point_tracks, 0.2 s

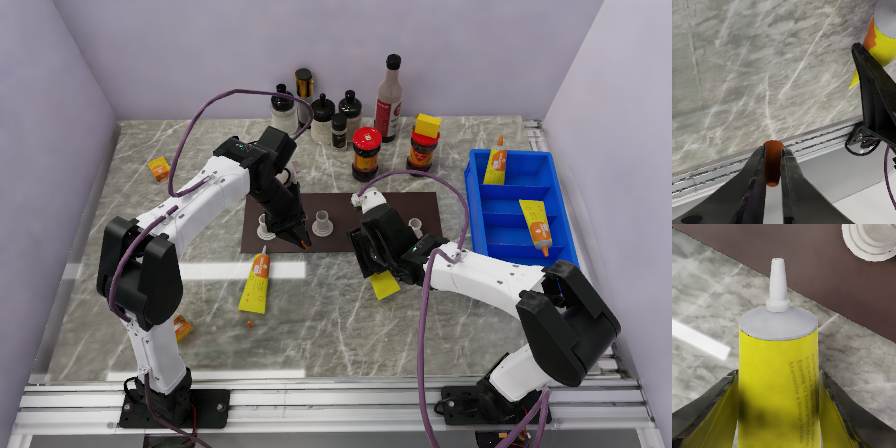R 72 64 997, -31 -13 94, 89 -40 23, 41. L -64 30 938, 42 47 78, 90 -34 -27, 11. Camera 957, 0 -53 -85
0: (394.1, 266.7, 0.884)
1: (357.3, 260.4, 0.990)
2: (382.7, 248.4, 1.004)
10: (272.3, 209.2, 0.844)
11: (310.7, 236.6, 0.933)
12: (297.0, 241.8, 0.942)

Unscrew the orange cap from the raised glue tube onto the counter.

0: (390.2, 265.1, 0.888)
1: (376.4, 262.0, 1.008)
2: (385.8, 261.3, 1.009)
10: (277.1, 213.8, 0.824)
11: (304.9, 237.3, 0.928)
12: (295.2, 238.3, 0.933)
